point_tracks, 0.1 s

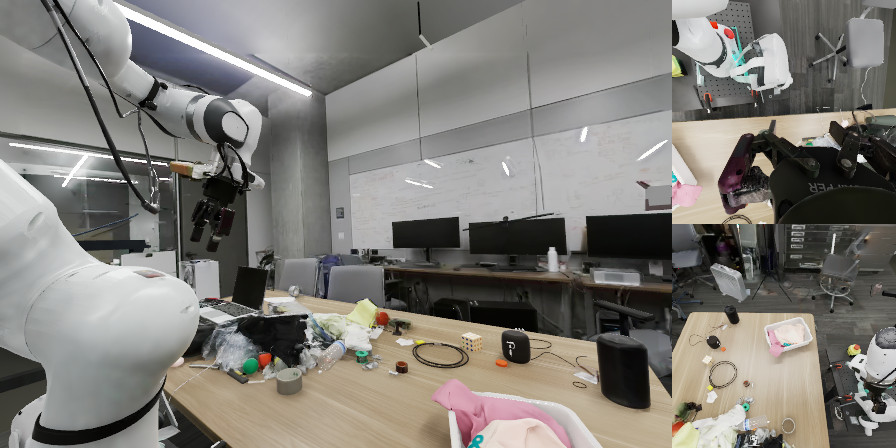R -313 54 623, -31 95 -3, -73 -22 65, 84. Camera 519, -5 -100 3
0: (218.3, 198.3, 0.627)
1: (211.5, 253.4, 0.589)
2: (193.3, 241.3, 0.657)

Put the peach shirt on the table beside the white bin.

0: (228.5, 201.0, 0.624)
1: (222.3, 256.5, 0.586)
2: (204.0, 244.4, 0.655)
